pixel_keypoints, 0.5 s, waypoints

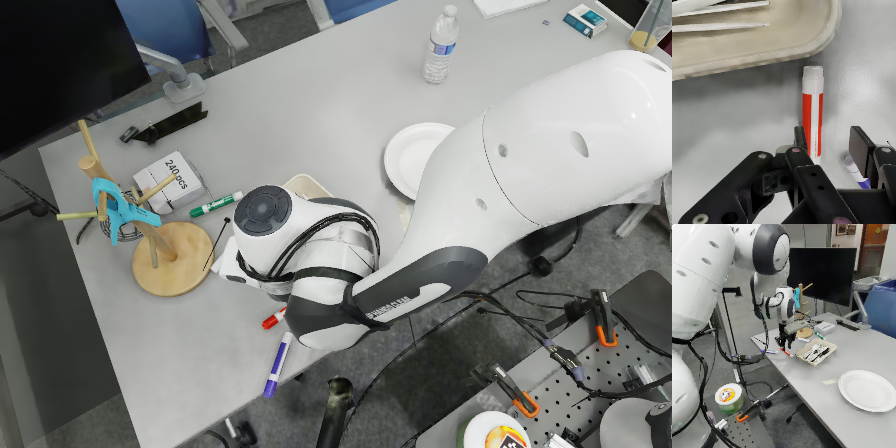R -78 146 797, 2 47 88, 60 70 -39, 38. Camera 827, 0 -45 -89

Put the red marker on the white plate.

R449590544448601539466640540
